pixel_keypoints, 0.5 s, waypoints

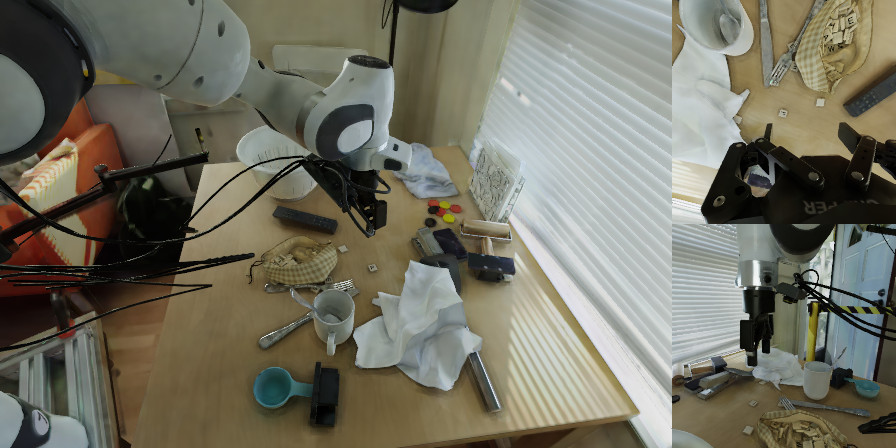R 48 -2 779, -1 72 70, -53 -59 60, 88. Camera 694, -1 -72 -69

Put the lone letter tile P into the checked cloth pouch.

R528431503539519501511476502
